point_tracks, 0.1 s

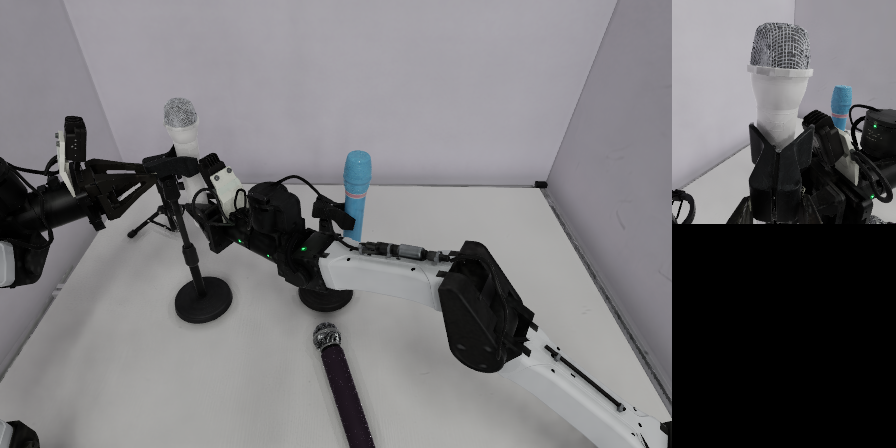R -234 -34 738, -82 -37 44, -57 53 -63, 31. L -289 -74 652, 86 -39 34, 51 55 -66, 29. Camera 680, 1 -76 -65
0: (250.6, 230.2, 0.685)
1: (210.6, 196.8, 0.754)
2: (187.3, 211.7, 0.722)
10: (58.8, 204.6, 0.611)
11: (148.1, 183.0, 0.635)
12: (141.0, 167.6, 0.668)

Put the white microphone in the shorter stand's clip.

0: (250.4, 229.8, 0.684)
1: (203.1, 200.4, 0.743)
2: (194.1, 206.2, 0.730)
10: (61.1, 207.5, 0.615)
11: (147.8, 181.8, 0.649)
12: (145.2, 176.1, 0.663)
